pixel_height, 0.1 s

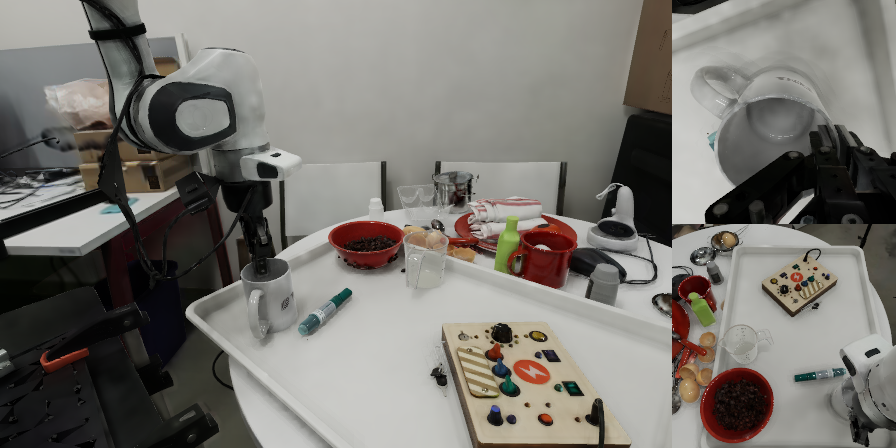R -151 313 576, 0 100 0, -44 0 90, 5. Camera 399, -3 38 92, 100 7 0

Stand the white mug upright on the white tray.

R264268083500500500495
